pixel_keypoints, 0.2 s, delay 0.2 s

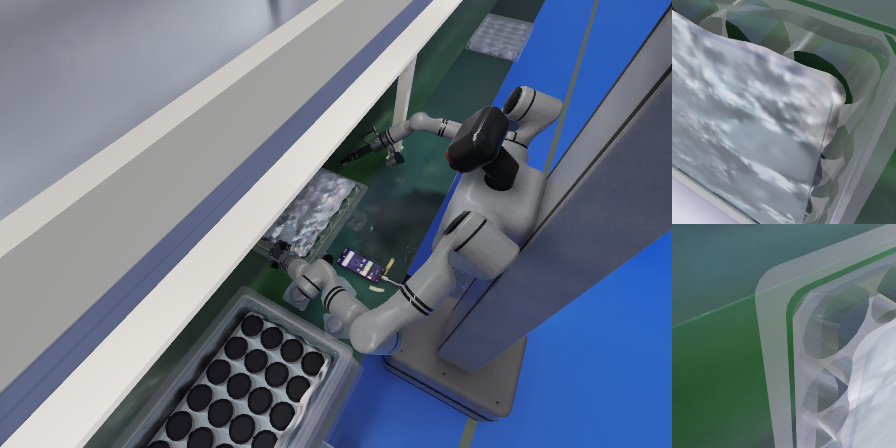R 28 -239 1315, -80 35 49, -44 22 -87, 0. L -198 84 1076, -46 -15 88, -35 94 -2, 0. Camera 1006, 0 -59 -81

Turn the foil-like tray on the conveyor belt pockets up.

R525391534502411533500411533 L443558538431548535433539535
